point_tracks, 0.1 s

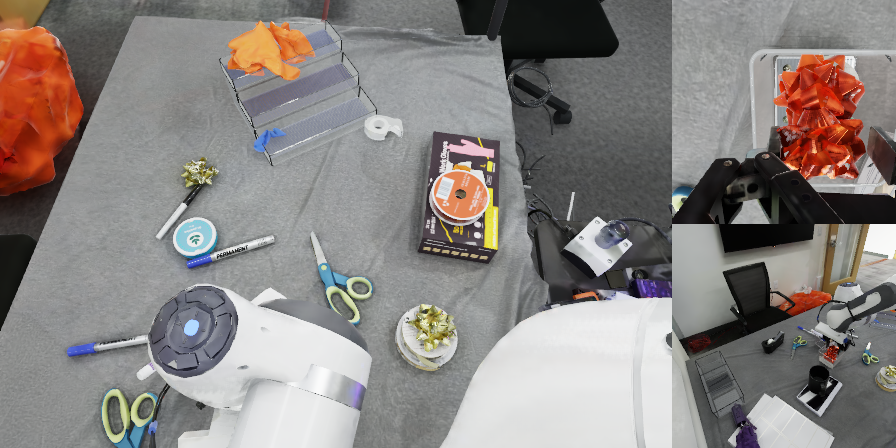R -108 234 626, -1 46 89, -100 6 -4, 66. Camera 742, 0 -46 -89
0: (246.2, 374.3, 0.519)
1: (290.8, 385.0, 0.627)
2: (230.8, 389.5, 0.624)

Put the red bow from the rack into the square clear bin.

0: (246.1, 372.9, 0.509)
1: (292.1, 384.0, 0.617)
2: (230.7, 388.6, 0.614)
